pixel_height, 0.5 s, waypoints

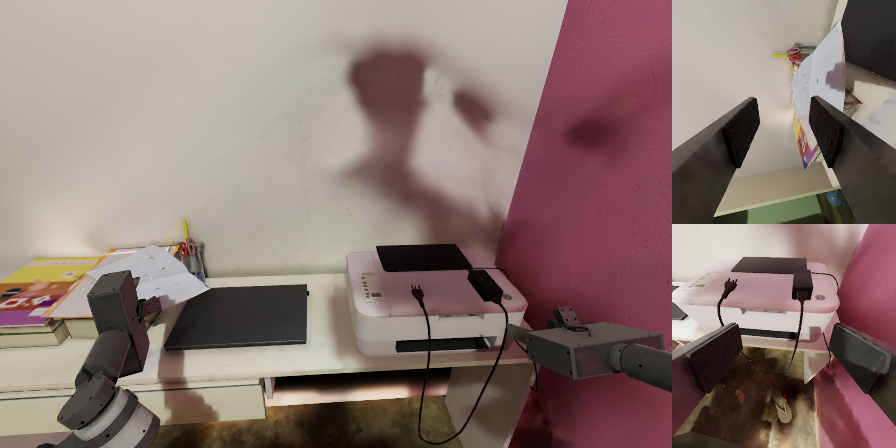R 378 440 459, -15 50 85, 98 1 17, 76. L -408 414 528, -37 17 91, 7 99 -16, 42. Base. Camera 656, 0 43 90, 100 -1 0

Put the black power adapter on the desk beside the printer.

R534329216500500500499 L135293243500500500498 B524508492
